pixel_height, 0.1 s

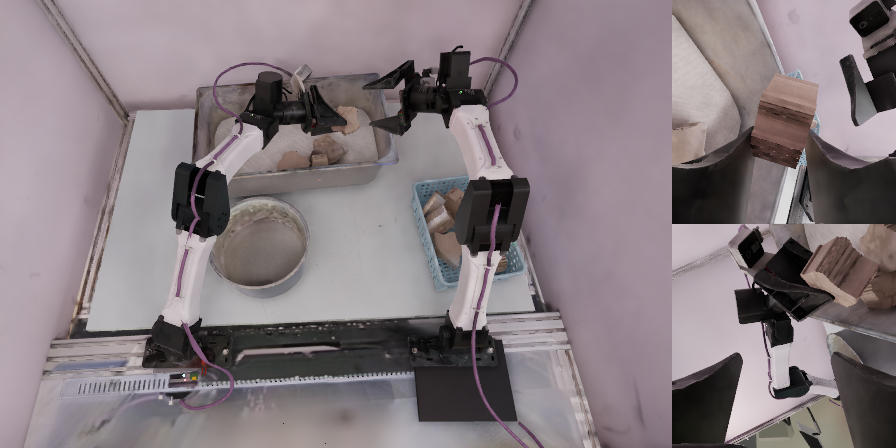R 89 677 662, -83 37 42, 22 90 -38, 83. L 11 775 694, 94 20 28, 30 -89 -34, 42. Camera 966, 1 89 46, 100 -1 0

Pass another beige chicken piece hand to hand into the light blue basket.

R370106279492508487501 L338113231536500511489
